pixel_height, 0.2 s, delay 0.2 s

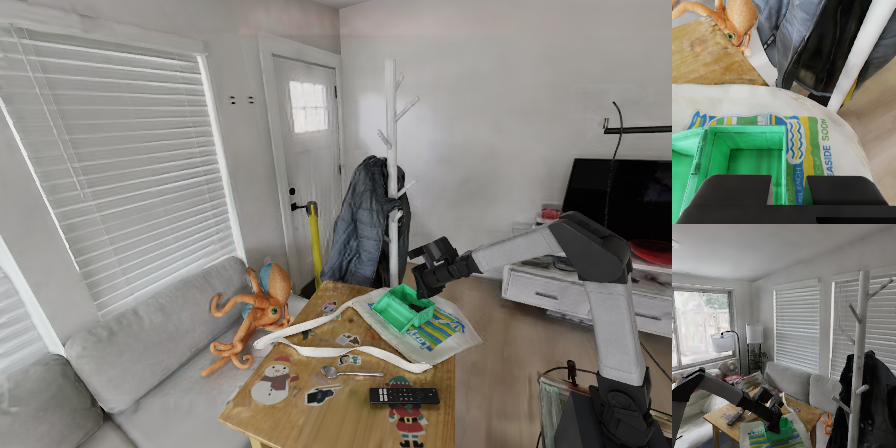R 243 563 743, -39 67 63, 85 0 52, 1. Camera 621, -2 36 93, 100 6 0

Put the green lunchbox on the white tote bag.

R420296057502498500499
